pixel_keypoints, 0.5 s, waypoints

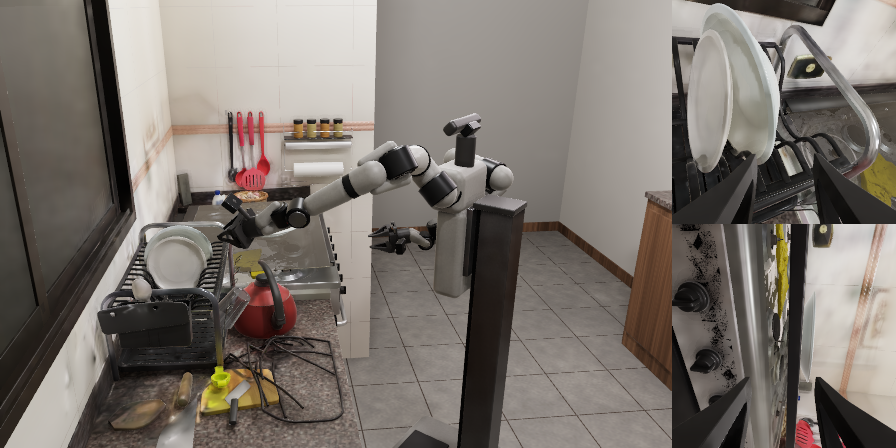R 128 61 2155, -99 15 0, -14 -92 -36, 40. L -310 25 1681, -84 16 52, 31 -64 70, 35. Base. Camera 870, 0 -94 -34

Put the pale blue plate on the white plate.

R569518500537535499535516501 L418506502391505504381528501 B500500500
